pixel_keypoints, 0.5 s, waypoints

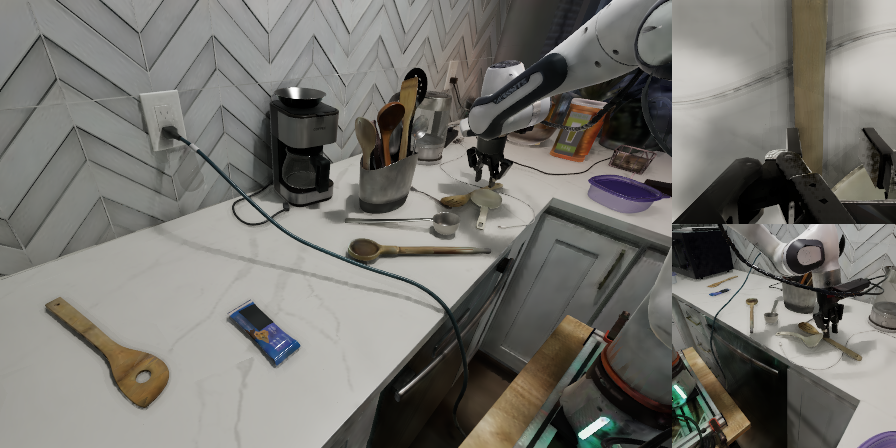R 460 -134 1022, 17 73 66, 57 47 -67, 39. Camera 468, 6 -84 -54

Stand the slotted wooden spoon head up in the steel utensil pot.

R649402535636443536654456531
